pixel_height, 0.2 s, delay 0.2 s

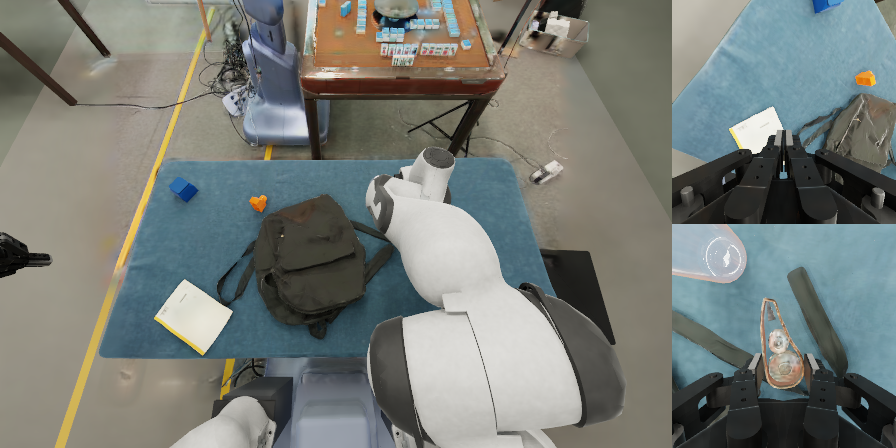R 213 808 359, -1 100 -1, 99 1 15, 36. L -641 545 151, 35 91 22, 71 -41 57, 1. Camera 890, -1 92 39, 100 1 0

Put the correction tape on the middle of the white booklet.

R406219095500502498464 L038260345500500500499
